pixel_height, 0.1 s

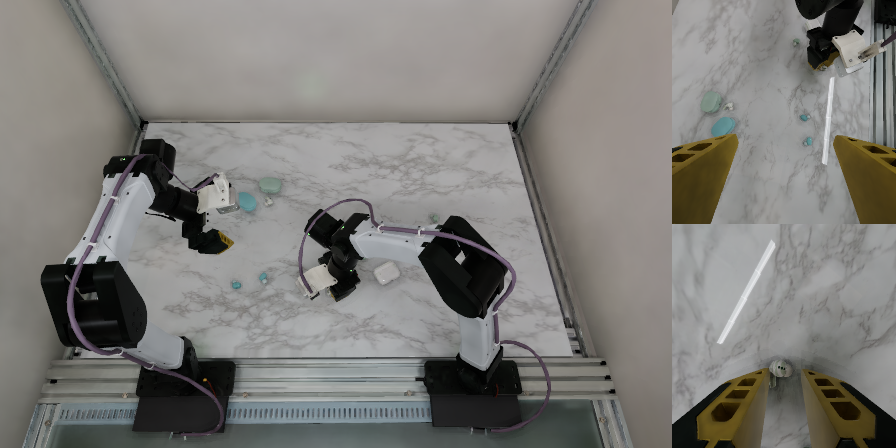R 1 940 370, -21 97 -11, -56 -3 83, 34. L -219 770 448, 62 78 10, 16 -1 -99, 94. Camera 956, 1 86 50, 100 -1 0

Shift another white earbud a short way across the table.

R333284039500500500499 L229223187500500500500
